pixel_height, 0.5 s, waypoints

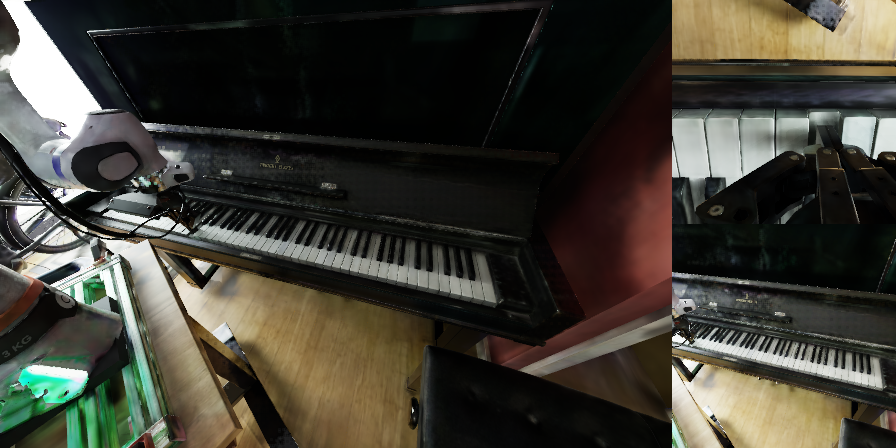R -474 468 468, 0 100 0, -96 0 29, 0. Camera 473, -4 71 71, 100 5 0

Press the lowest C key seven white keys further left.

R177216052500501500500
